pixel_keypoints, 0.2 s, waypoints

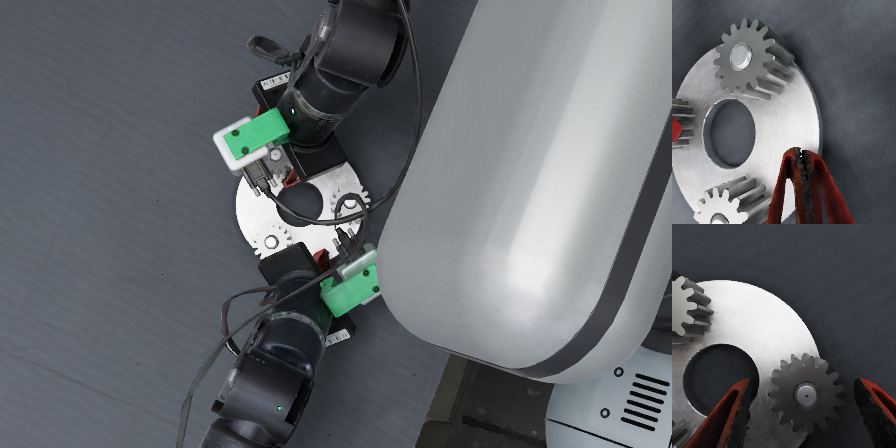R -64 -71 946, -37 34 87, -47 -87 14, 52. L -17 38 944, 17 -45 88, 50 81 31, 0. Camera 960, 0 -17 -99

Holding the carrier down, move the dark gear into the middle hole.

R478322509450429510429369506 L461649511489572511480550512
